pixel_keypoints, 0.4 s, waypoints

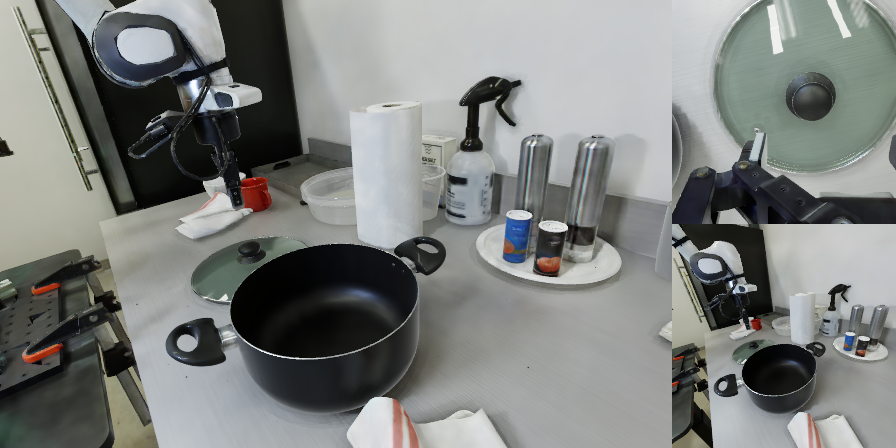R -189 -44 668, 11 90 42, -36 -35 86, 87. Camera 372, -11 -90 -42

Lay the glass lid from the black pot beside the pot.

R386371502405480498398454505
